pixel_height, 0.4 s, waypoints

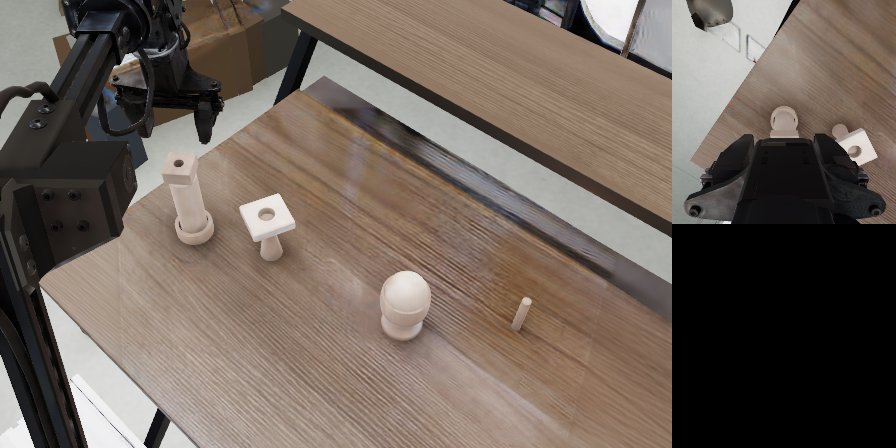R -154 453 473, 0 100 2, 100 0 -9, 49. Camera 596, 0 79 61, 100 0 0

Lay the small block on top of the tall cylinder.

R172115159499500500501
